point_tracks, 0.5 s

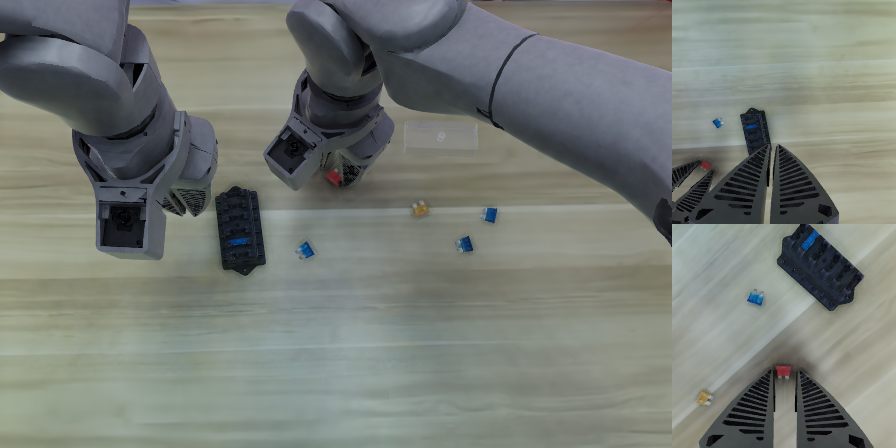R 2 -70 818, -2 26 96, -75 -64 16, 28. L -157 -21 691, -2 26 97, -100 -4 -1, 6. Base. Camera 786, 2 -26 -96
0: (340.6, 129.5, 0.702)
1: (352.2, 180.1, 0.814)
2: (323.5, 156.2, 0.822)
10: (159.6, 165.2, 0.575)
11: (174.5, 203.7, 0.691)
12: (199.3, 204.7, 0.691)
base: (0.000, 0.000, 0.000)

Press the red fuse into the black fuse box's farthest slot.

0: (342.3, 129.7, 0.702)
1: (350.4, 177.6, 0.815)
2: (328.4, 159.3, 0.821)
10: (159.4, 164.7, 0.575)
11: (174.8, 203.5, 0.691)
12: (199.0, 204.5, 0.691)
base: (0.000, 0.000, -0.001)
